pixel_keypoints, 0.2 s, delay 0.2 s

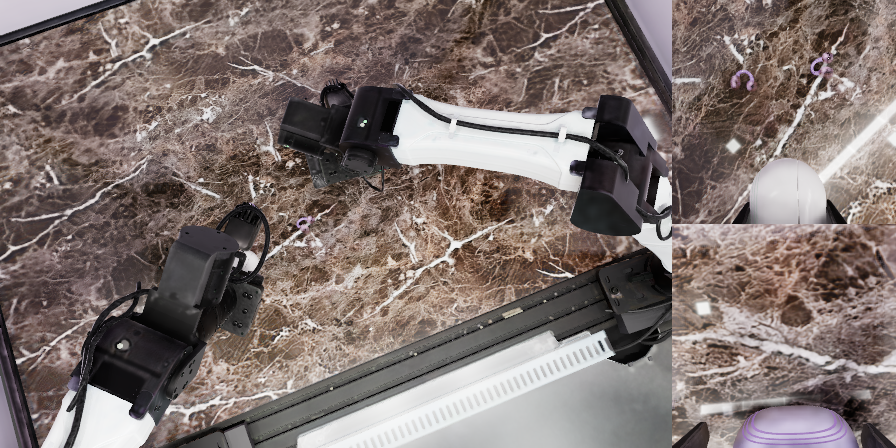R 22 -105 782, -5 -6 100, 96 -27 3, 89. L -129 67 655, 14 -21 97, 92 38 -6, 40. Camera 766, 0 -18 -98

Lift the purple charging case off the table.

R520391496482413497545388497 L368625500422586500386563500
